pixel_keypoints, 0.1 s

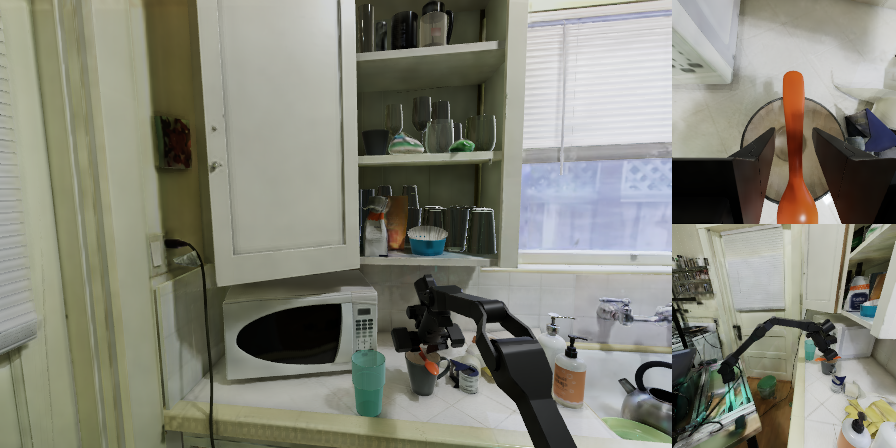R 242 358 911, -4 77 64, 99 -4 11, 34. Camera 569, -2 -99 -11

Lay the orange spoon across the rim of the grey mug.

R595654500577691500593688499
